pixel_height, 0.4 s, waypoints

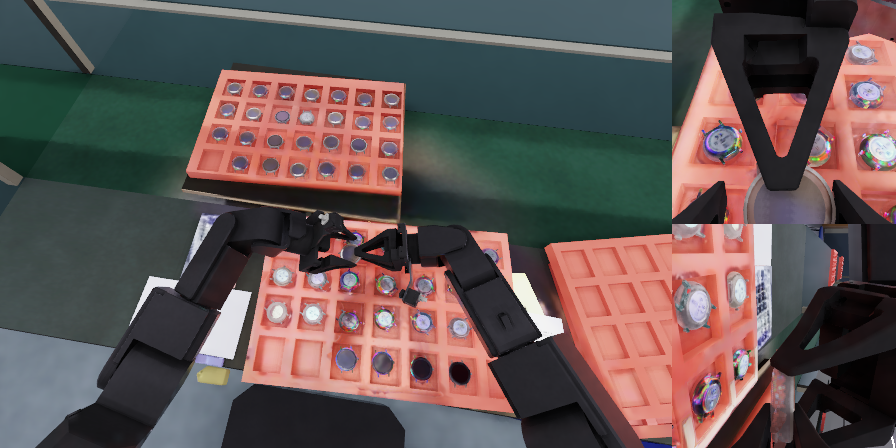R 49 609 228, -96 28 3, -28 -96 1, 10. L 27 607 230, 86 50 -4, -4 0 -100, 52. Camera 795, 0 90 43, 100 0 0

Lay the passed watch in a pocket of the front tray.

R383255194499508500494 L331238195498489502501
